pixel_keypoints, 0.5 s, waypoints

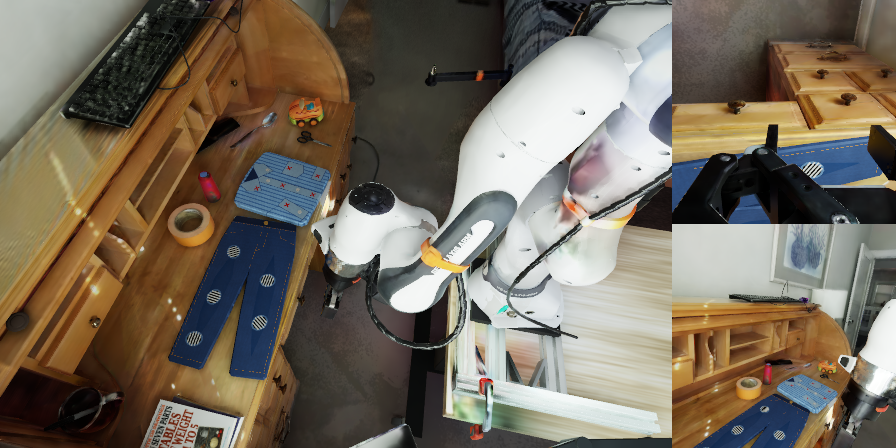R -14 167 865, -21 60 77, -20 74 -64, 69. Camera 1109, 0 -53 -85

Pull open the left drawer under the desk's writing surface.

R482653543475652538465703551
